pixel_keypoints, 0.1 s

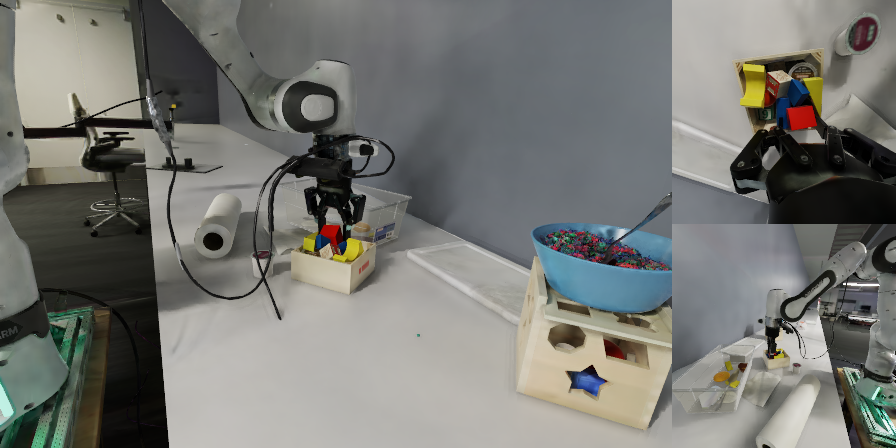R -4 22 836, 0 94 34, -84 -18 50, 59. Camera 362, 4 -95 -32

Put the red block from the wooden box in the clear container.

R498435500506517512491513488
